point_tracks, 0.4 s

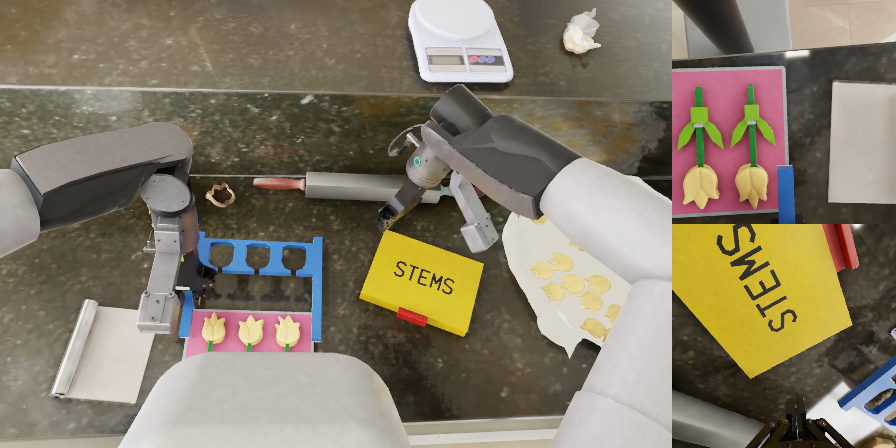R 82 2 923, -36 53 77, -69 40 -60, 0. L -228 117 855, -9 68 73, -100 -5 -8, 15. Camera 846, 9 -56 -82
0: (418.7, 183.2, 0.831)
1: (388.5, 222.7, 0.929)
2: (380.9, 227.5, 0.917)
10: (180.3, 249.8, 0.767)
11: (177.8, 299.1, 0.854)
12: (200.6, 299.9, 0.856)

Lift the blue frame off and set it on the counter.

0: (419.3, 192.1, 0.826)
1: (387.7, 232.2, 0.922)
2: (379.1, 235.5, 0.910)
10: (188.0, 220.0, 0.802)
11: (189.6, 270.5, 0.888)
12: (202.2, 271.0, 0.890)
